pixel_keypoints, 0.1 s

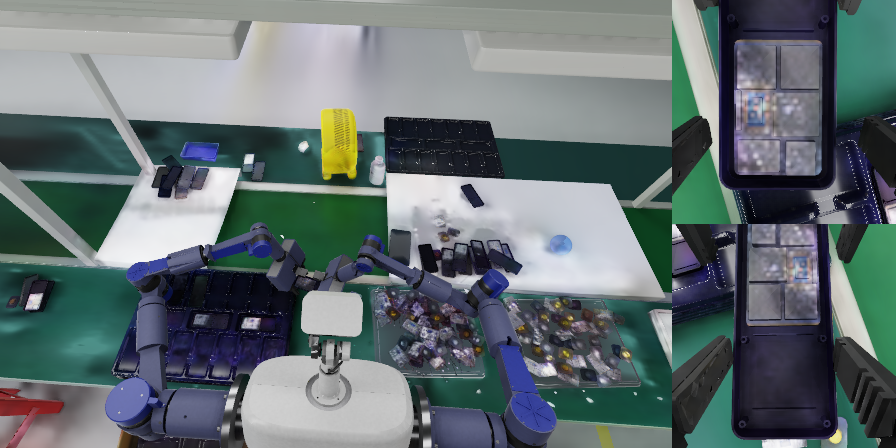R -57 213 1243, -49 34 80, 35 -77 54, 51. L -123 201 1258, 36 64 68, -33 77 -55, 74. Camera 1308, 1 -56 -83

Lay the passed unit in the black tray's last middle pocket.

R500581500482598509485586491 L449556499459605497471566501
